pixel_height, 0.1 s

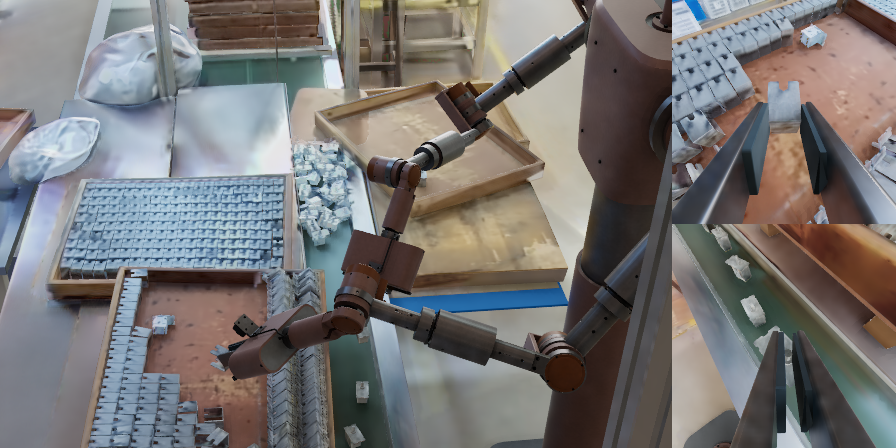R 50 1227 1376, -33 68 -65, -87 5 49, 5. L -176 1135 1182, -67 63 41, 53 1 85, 20. Camera 1312, 0 59 81, 100 0 0

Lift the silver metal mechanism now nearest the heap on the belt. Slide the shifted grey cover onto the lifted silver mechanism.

R362284128499502491495 L254335191505521501494
